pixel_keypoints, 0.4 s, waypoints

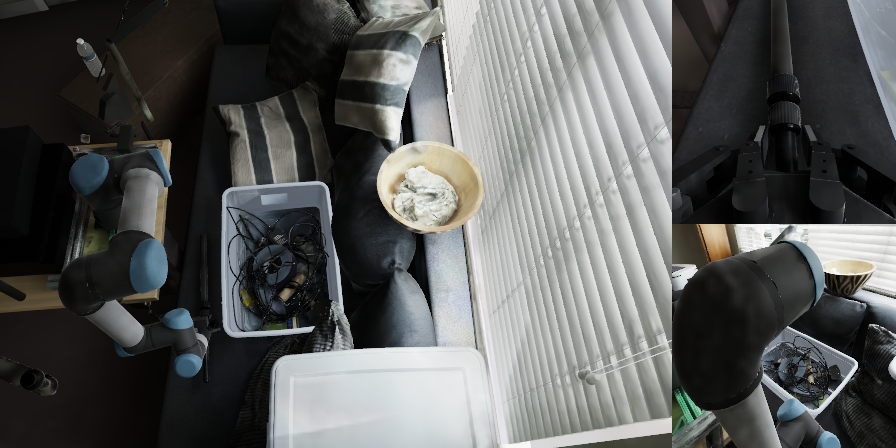R -461 338 1714, -8 -28 96, 99 -11 5, 31. Camera 1712, -1 -45 -89

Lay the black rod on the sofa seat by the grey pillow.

R364669503367644503374643502
